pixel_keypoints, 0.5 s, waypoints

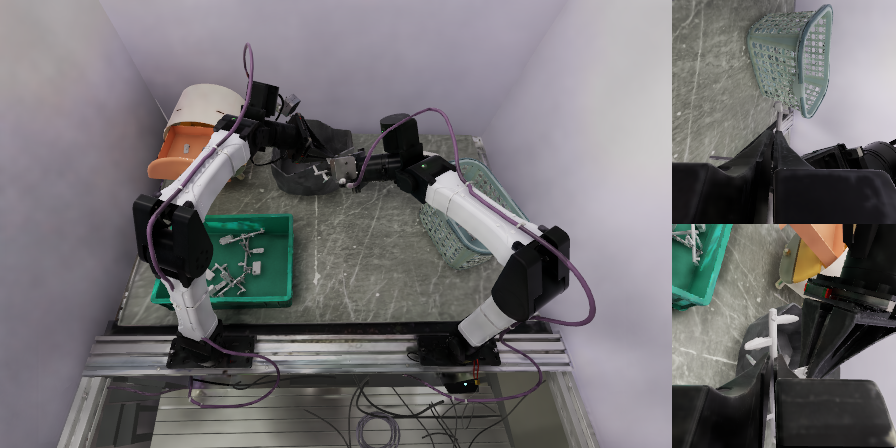R -15 -124 737, -94 4 34, -13 -96 -26, 6. L -20 -171 767, 79 -3 61, 53 -47 -70, 5. Camera 852, 4 -51 -86

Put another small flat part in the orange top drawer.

R544414499494427498493415500 L444375491490382495486388489
